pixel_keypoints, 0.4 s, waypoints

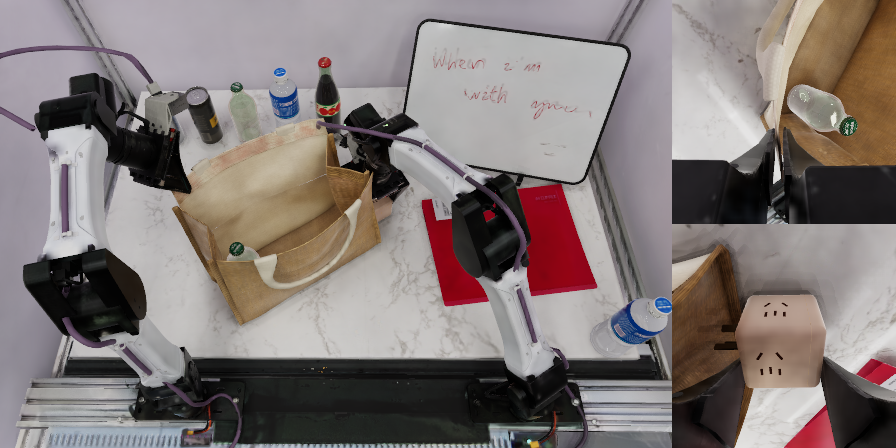R 89 -46 1072, -9 30 95, 85 -47 23, 59. L -270 -71 885, 53 11 84, 80 24 -54, 7. Camera 970, -4 -48 -87

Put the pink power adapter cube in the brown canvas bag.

R554424475537465482551453473 L289420500353442502345439498
